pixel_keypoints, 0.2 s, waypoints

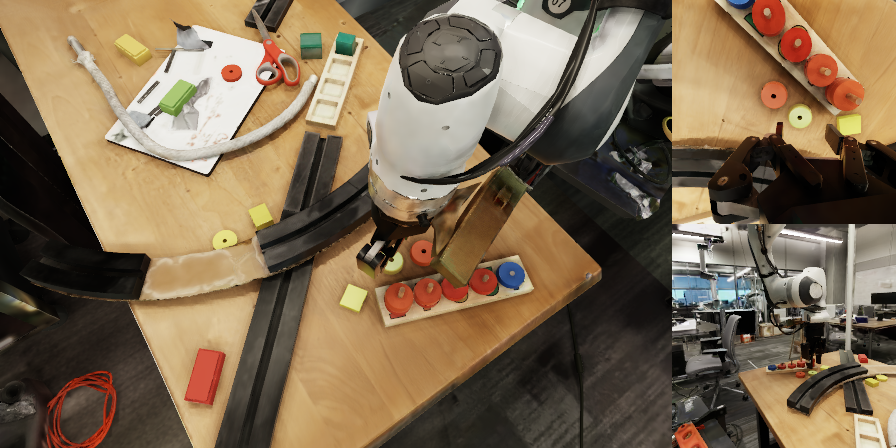R 74 35 610, 0 45 89, -60 72 -36, 54. Camera 606, -1 -45 -89

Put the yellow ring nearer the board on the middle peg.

R567472501570506500541567500
